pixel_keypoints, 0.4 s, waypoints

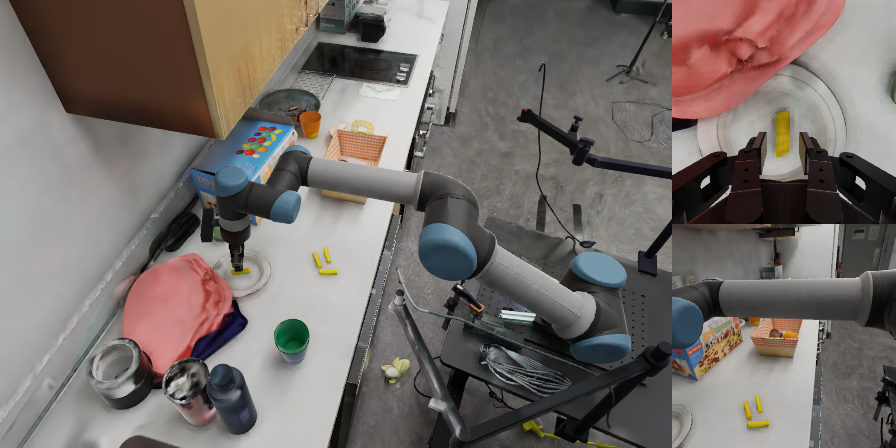R -262 100 1192, -10 69 72, -13 -72 68, 30. Camera 1188, 0 -68 -73

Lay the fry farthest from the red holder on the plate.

R400507495403565493404540498
